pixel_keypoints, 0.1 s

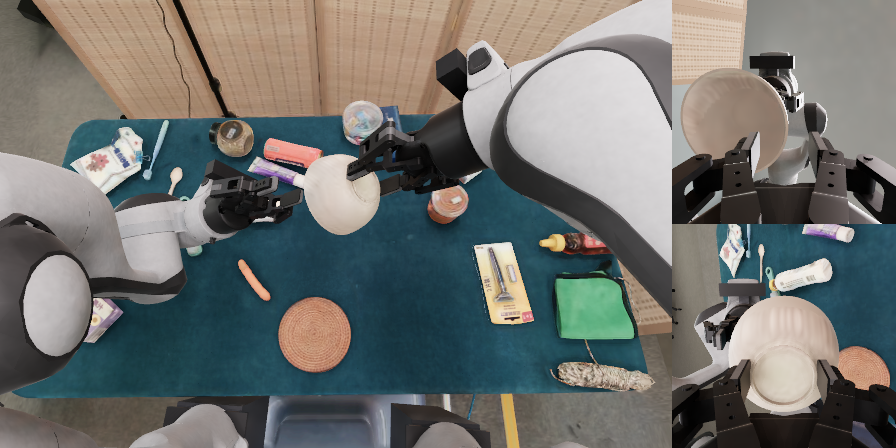R 49 -60 481, -66 23 72, 75 28 60, 51. L -81 -47 532, 76 -18 -62, -65 -31 -70, 40. Camera 854, -1 -36 -93

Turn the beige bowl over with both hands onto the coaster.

R617381500529427526544439476 L398477498430439498460462498
